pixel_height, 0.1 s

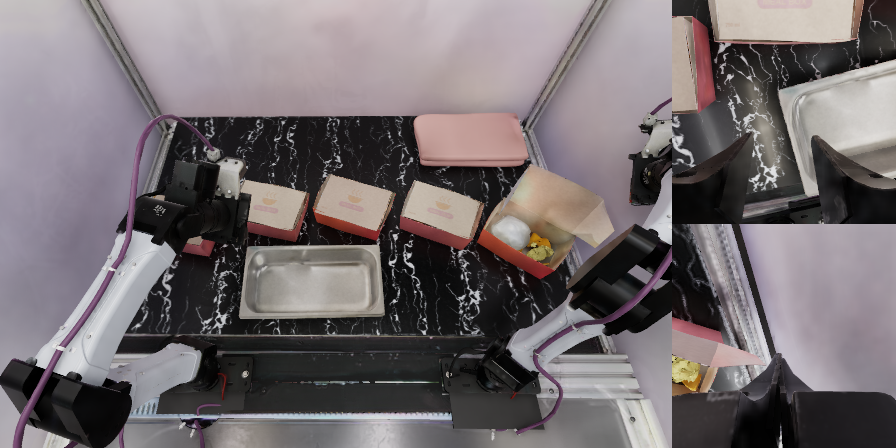R 619 642 434, 33 81 48, 94 -25 -22, 0. L -224 662 377, 14 81 57, 97 0 -24, 49. Camera 853, -1 86 51, 100 1 0

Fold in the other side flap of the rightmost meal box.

R633197210505496500500 L233230191500500500501
